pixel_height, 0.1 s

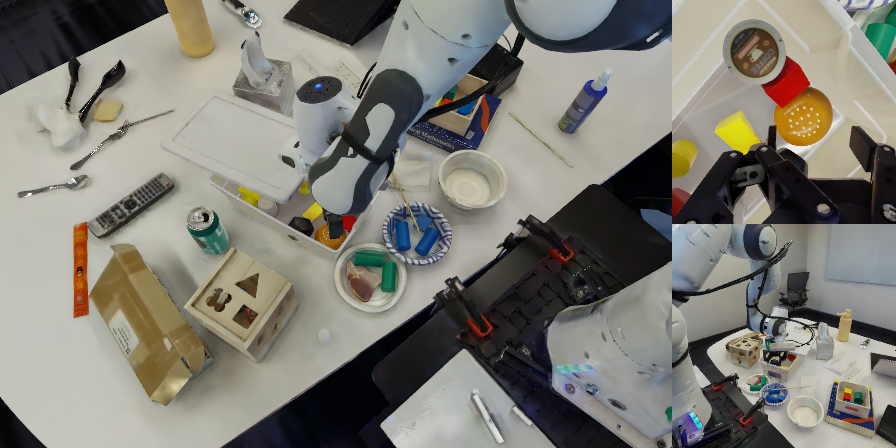R -8 827 420, 5 99 -14, 20 -15 -97, 66. Camera 896, 0 89 45, 100 0 0

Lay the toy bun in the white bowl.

R329229036502500502499
